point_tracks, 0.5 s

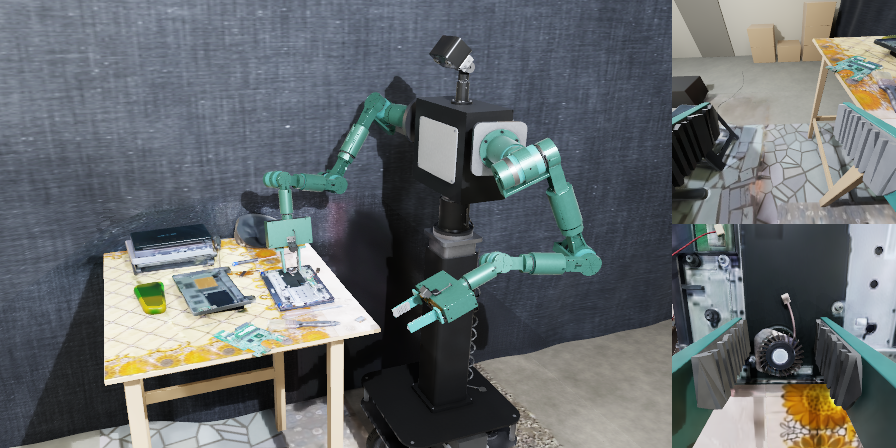R -150 146 2032, 8 99 14, -94 12 -32, 43. L 175 237 1514, -87 46 -19, -34 -29 89, 80. Camera 867, 0 -94 -34
0: (288.5, 232.1, 2.016)
1: (300.6, 265.9, 2.043)
2: (282.5, 268.5, 2.022)
10: (445.5, 295.6, 1.536)
11: (396.9, 310.2, 1.559)
12: (414.7, 327.2, 1.469)

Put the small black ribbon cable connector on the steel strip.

0: (288.4, 220.8, 2.003)
1: (301.6, 254.8, 2.031)
2: (281.5, 257.6, 2.008)
10: (445.5, 295.6, 1.536)
11: (397.0, 310.3, 1.558)
12: (414.7, 327.1, 1.470)
